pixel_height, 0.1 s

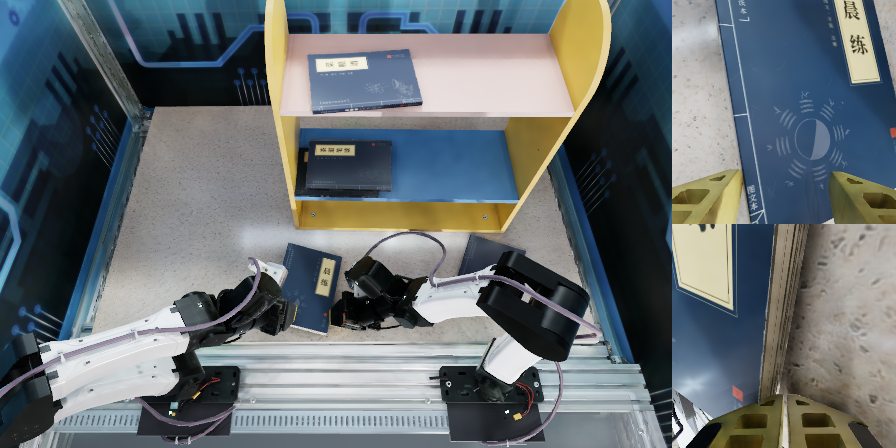R -14 935 297, -68 73 -1, 73 68 2, 0. L -131 886 314, 35 83 44, 91 -19 -37, 44. Camera 945, -1 86 50, 100 1 0

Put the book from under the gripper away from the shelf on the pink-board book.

R337324003499500497500 L293306093499504500499
